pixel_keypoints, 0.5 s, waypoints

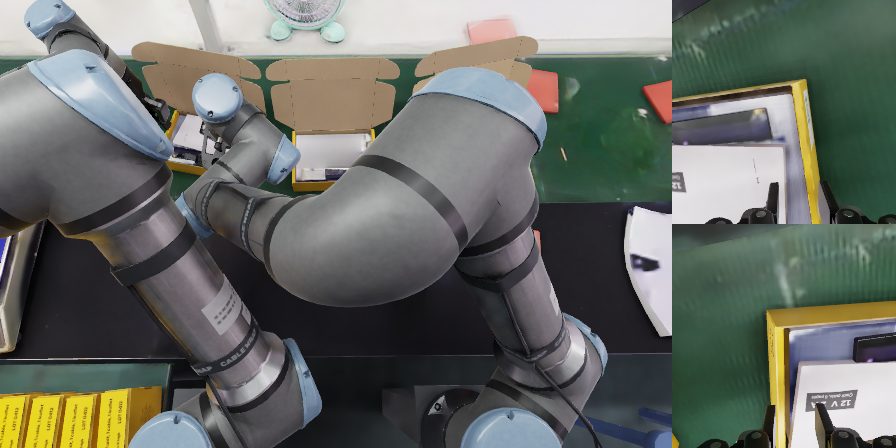R -231 -183 933, -14 5 99, -96 -26 -13, 30. L -416 -239 954, 21 34 91, -92 -24 30, 30. Camera 903, 1 -35 -94

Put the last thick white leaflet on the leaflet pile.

R409364541421387535404380536 L299302542326347536339352538
